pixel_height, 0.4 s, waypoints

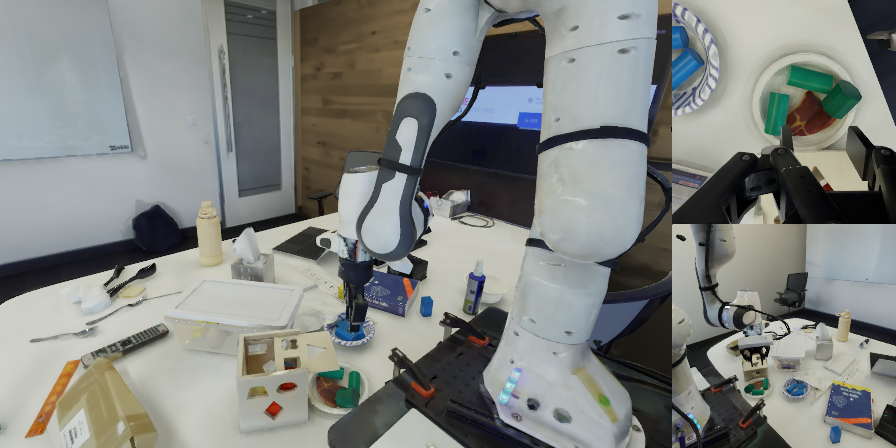R 53 466 642, 0 100 1, 15 1 -99, 44. Camera 659, 1 34 94, 100 -3 0

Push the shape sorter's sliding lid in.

R349328174499493501501
